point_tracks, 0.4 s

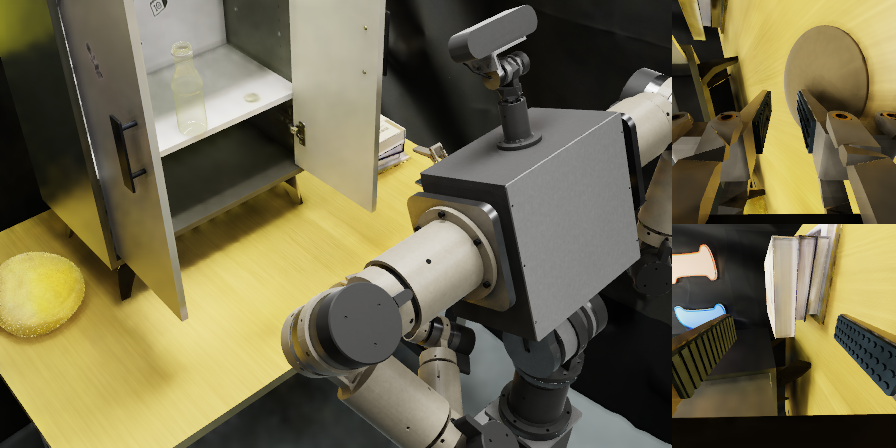R 186 -137 1899, -65 -35 67, 11 83 54, 76. L 26 136 1706, -36 -13 92, 21 95 21, 22. Base. Camera 1248, 0 -76 -65
0: (455.6, 181.0, 1.818)
1: (415.3, 146.3, 1.873)
2: (417.9, 182.5, 1.925)
10: (371.5, 302.2, 1.595)
11: (350.5, 299.2, 1.710)
12: (346.3, 280.2, 1.701)
base: (0.000, 0.000, 0.000)

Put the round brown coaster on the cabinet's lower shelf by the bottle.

0: (455.6, 181.0, 1.818)
1: (415.3, 146.2, 1.873)
2: (417.8, 182.5, 1.925)
10: (368.6, 298.7, 1.601)
11: (349.2, 295.7, 1.718)
12: (345.2, 276.2, 1.709)
